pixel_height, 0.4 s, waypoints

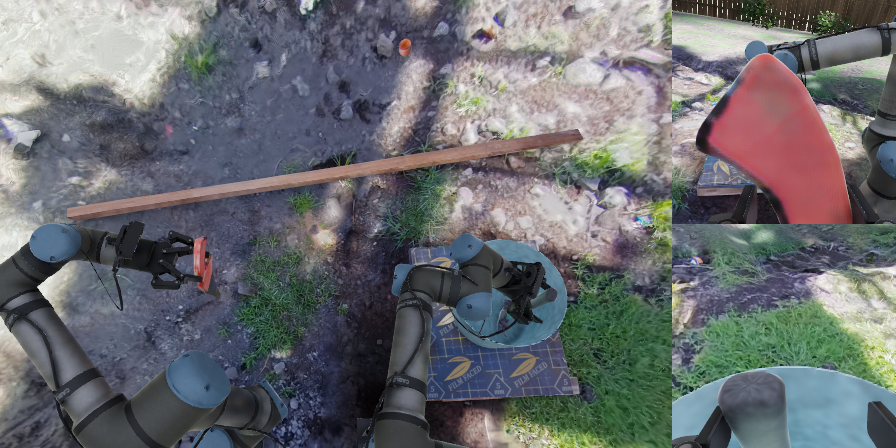R 441 1164 213, 74 57 -35, -43 0 -90, 88. L -397 947 278, 94 30 -15, -10 -16 -98, 59. Camera 1563, -8 93 37, 100 9 0

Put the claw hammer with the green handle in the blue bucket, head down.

R550300463500499499500 L243256662500488502460
